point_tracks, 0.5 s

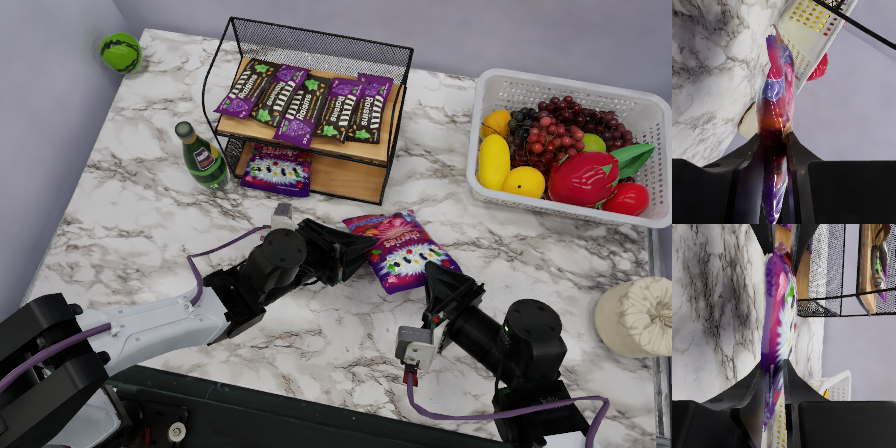R 141 76 658, -65 -50 57, 3 -76 -65, 12. L 51 33 698, 72 -39 58, 6 -79 -61, 15. Camera 779, -1 -33 -94
0: (496.0, 323.0, 0.591)
1: (426.6, 280.5, 0.669)
2: (430.0, 266.0, 0.648)
10: (312.3, 278.8, 0.629)
11: (368.8, 235.7, 0.687)
12: (366.5, 252.3, 0.709)

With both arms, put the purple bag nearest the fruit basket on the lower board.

0: (495.6, 322.8, 0.589)
1: (426.9, 276.8, 0.663)
2: (429.1, 267.9, 0.649)
10: (312.4, 278.3, 0.628)
11: (368.3, 238.6, 0.691)
12: (367.1, 248.0, 0.703)
